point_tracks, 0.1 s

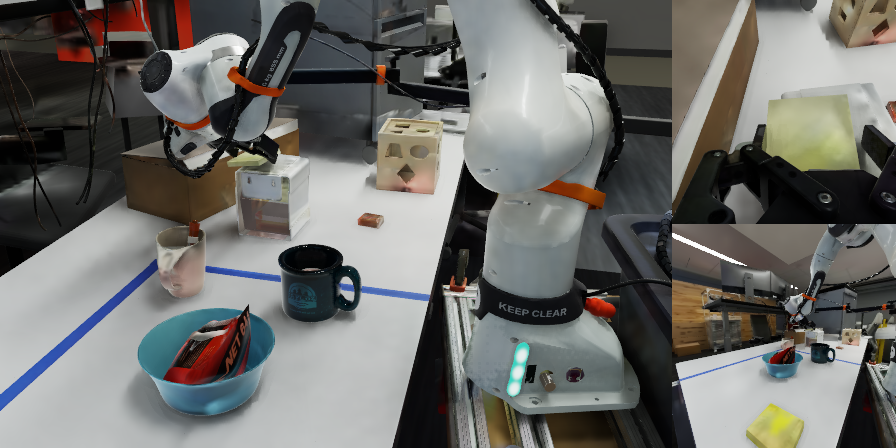R -162 -137 1299, 34 28 90, 90 18 -40, 88. Camera 551, 0 -92 -40
0: (226.6, 131.9, 1.192)
1: (233.7, 152.8, 1.321)
2: (279.1, 159.9, 1.278)

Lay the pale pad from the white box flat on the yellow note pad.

0: (225.2, 128.6, 1.190)
1: (232.9, 149.9, 1.319)
2: (278.0, 156.7, 1.275)
